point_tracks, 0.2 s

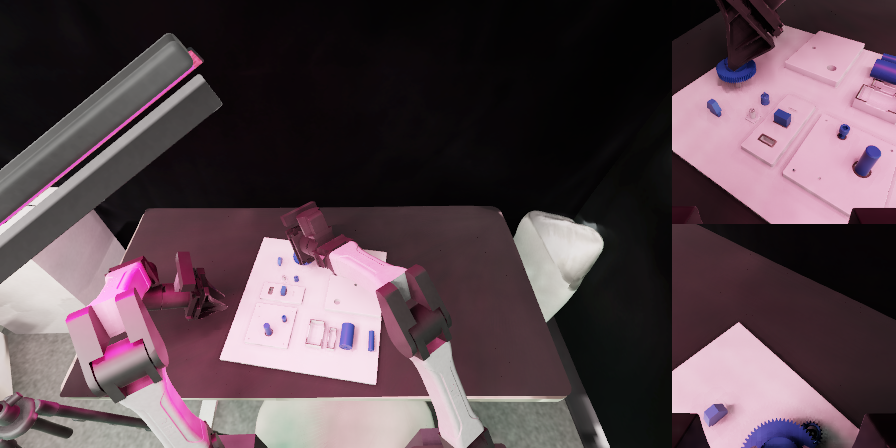R -92 80 1009, -45 -9 89, 82 -44 37, 29. L -289 198 893, 81 4 58, 40 69 -60, 28. Camera 882, -1 -65 -76
0: (320.9, 259.9, 0.902)
1: (296.1, 256.5, 1.000)
2: (310.9, 248.3, 1.018)
10: (169.0, 307.4, 0.823)
11: (222.9, 310.8, 0.879)
12: (218.9, 294.9, 0.908)

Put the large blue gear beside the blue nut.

0: (319.6, 259.9, 0.900)
1: (298.8, 253.9, 1.002)
2: (304.8, 250.6, 1.010)
10: (169.0, 307.5, 0.823)
11: (222.9, 310.9, 0.879)
12: (218.9, 294.9, 0.908)
